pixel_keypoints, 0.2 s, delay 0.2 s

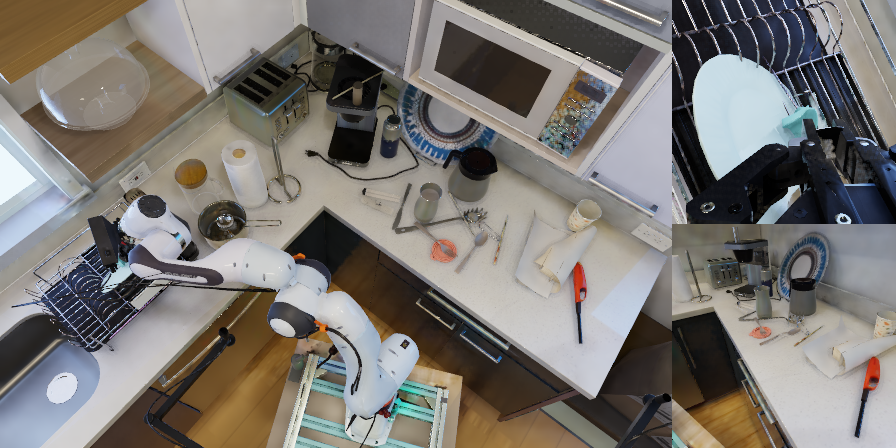R -673 78 1392, -60 36 71, -37 -92 15, 18. Camera 1502, 0 -49 -87

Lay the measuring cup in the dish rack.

R284538534268560524267551523
